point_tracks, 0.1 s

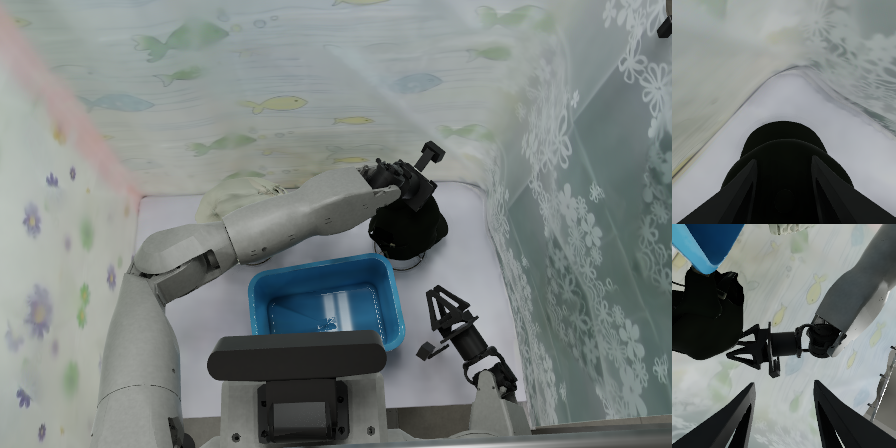R 205 143 1141, -53 -81 23, -44 3 -90, 46. L 200 -85 1269, 50 -2 86, 67 64 -38, 43. Camera 1408, 0 -36 -93
0: (469.7, 343.6, 1.114)
1: (439.7, 291.1, 1.171)
2: (430.9, 295.8, 1.112)
10: (402.0, 184.6, 1.165)
11: (433.1, 195.5, 1.257)
12: (413.2, 178.7, 1.281)

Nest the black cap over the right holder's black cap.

0: (471.0, 342.3, 1.115)
1: (440.8, 289.7, 1.171)
2: (431.9, 295.0, 1.111)
10: (402.0, 184.5, 1.165)
11: (434.7, 196.7, 1.255)
12: (411.8, 177.4, 1.282)
